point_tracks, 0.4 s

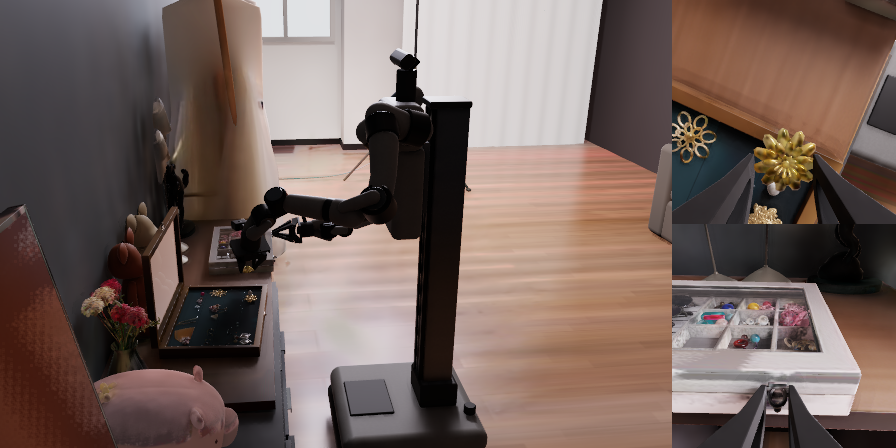R -214 31 2319, -99 12 -8, -12 -35 93, 14. L -256 126 1894, -17 75 63, 89 -16 43, 37. Base. Camera 853, 0 -94 -34
0: (309.1, 228.9, 2.329)
1: (275.6, 234.6, 2.304)
2: (275.3, 231.2, 2.335)
10: (251.1, 237.0, 1.818)
11: (256.6, 266.0, 1.906)
12: (238.0, 269.6, 1.882)
base: (0.000, 0.000, 0.000)

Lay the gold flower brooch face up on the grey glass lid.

0: (309.0, 229.0, 2.329)
1: (275.4, 234.4, 2.306)
2: (275.2, 231.5, 2.332)
10: (251.0, 237.0, 1.818)
11: (256.0, 266.1, 1.905)
12: (238.6, 269.5, 1.883)
base: (0.000, 0.000, -0.002)
